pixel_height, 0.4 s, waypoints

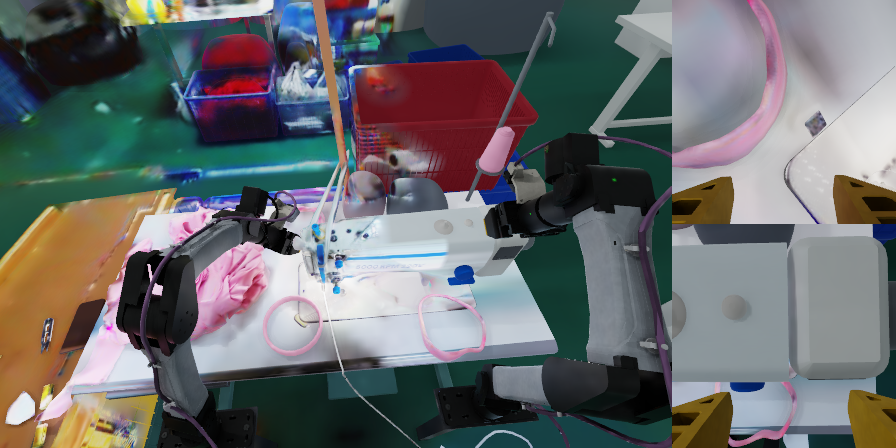R 337 507 392, -3 89 46, 100 0 8, 55. L -148 721 511, 47 81 35, 81 -24 -54, 46. Camera 907, -2 78 62, 100 3 0

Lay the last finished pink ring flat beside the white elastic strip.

R508226399500499501501 L297233192499489509501
